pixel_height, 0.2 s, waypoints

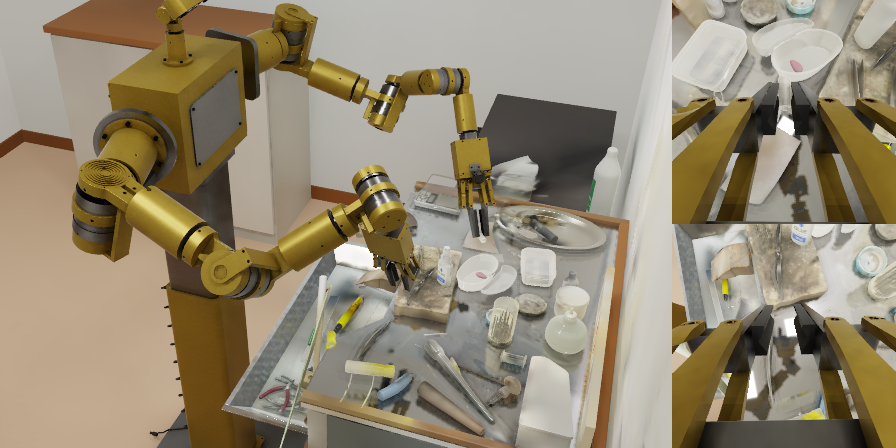R 139 1055 1327, 21 90 38, 87 0 -49, 22. L 352 1112 1595, 12 79 -60, -98 0 -19, 12. Camera 1190, 0 56 83, 100 0 0

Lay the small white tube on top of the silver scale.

R401281135500500500501 L472217078500500500488
